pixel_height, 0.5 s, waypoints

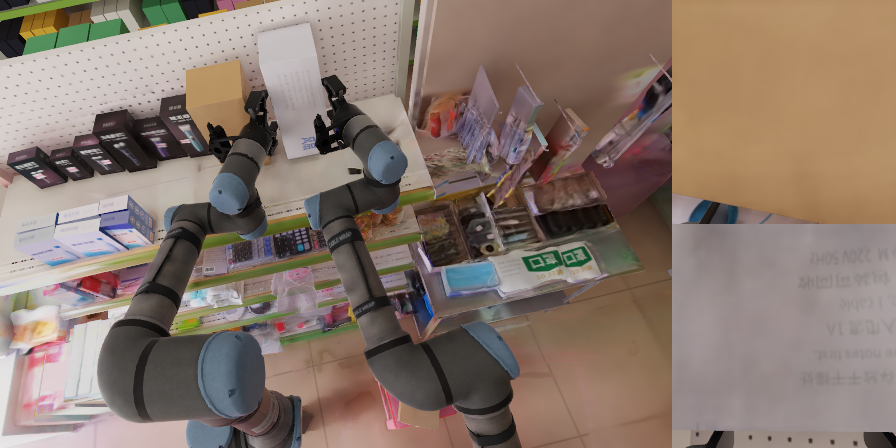R -88 701 708, -45 22 87, -4 -97 22, 88. L -225 701 683, 16 21 96, -4 -98 22, 88. Camera 868, -8 89 44, 100 9 0

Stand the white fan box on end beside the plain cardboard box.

R322098163499498500500 L274108161500501500500
